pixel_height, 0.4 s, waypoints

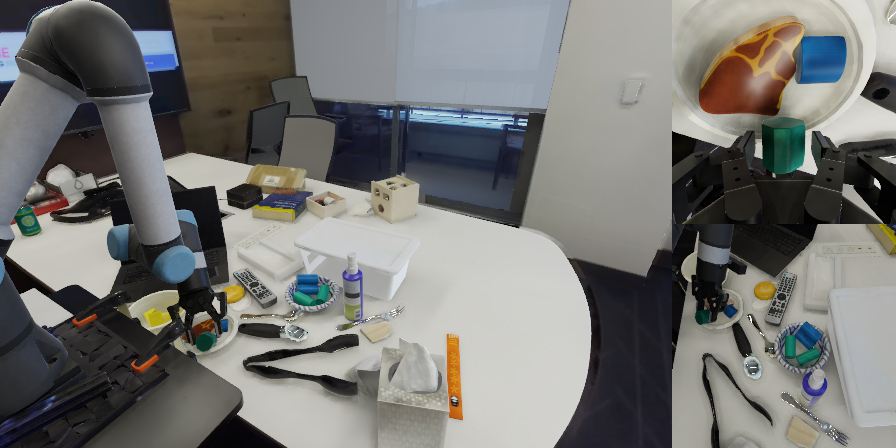R -337 611 634, 23 82 -53, 97 -13 23, 51. Camera 653, -2 46 89, 100 4 0

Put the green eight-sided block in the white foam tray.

R206336039500500500501
